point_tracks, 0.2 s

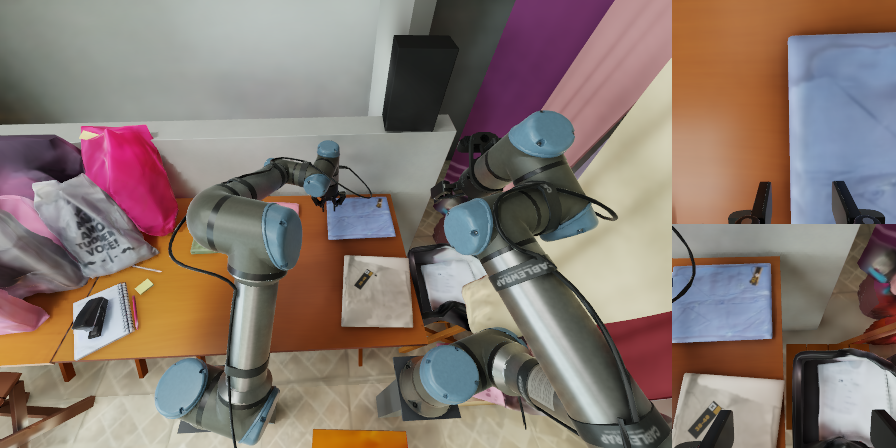R 307 -64 703, -2 22 97, 100 -1 3, 88. L -31 -66 1129, -1 58 82, 100 -5 4, 42. Camera 919, 0 -62 -78
0: (476.7, 182.9, 0.586)
1: (432.0, 200.1, 0.701)
2: (472.2, 199.6, 0.705)
10: (328.4, 189.2, 1.031)
11: (336.1, 208.1, 1.131)
12: (321.5, 208.8, 1.128)

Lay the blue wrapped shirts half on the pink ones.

0: (476.7, 182.9, 0.586)
1: (432.0, 200.1, 0.701)
2: (472.3, 199.6, 0.705)
10: (328.6, 194.5, 1.065)
11: (336.2, 213.9, 1.160)
12: (321.9, 214.6, 1.157)
